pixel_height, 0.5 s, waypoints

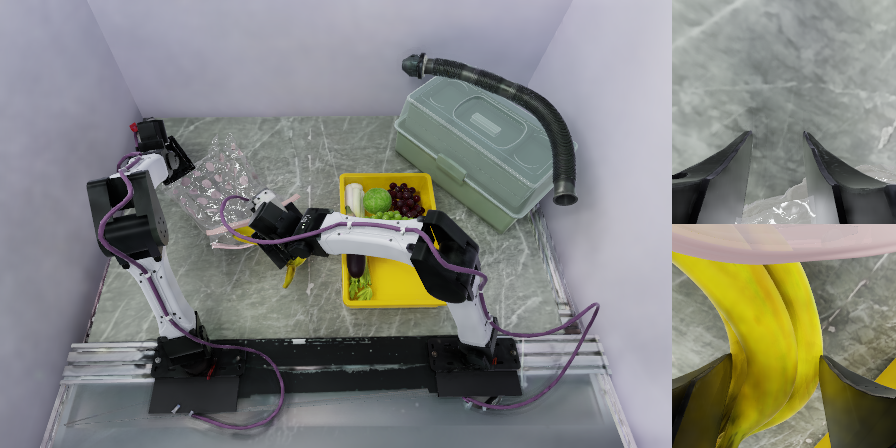R -97 859 451, -30 79 54, 73 -18 66, 65. L -408 887 687, -22 74 64, 82 -22 53, 40. Camera 942, 1 86 51, 100 -1 0

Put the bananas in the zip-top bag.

R289246073499499502461 L181172055500500500501
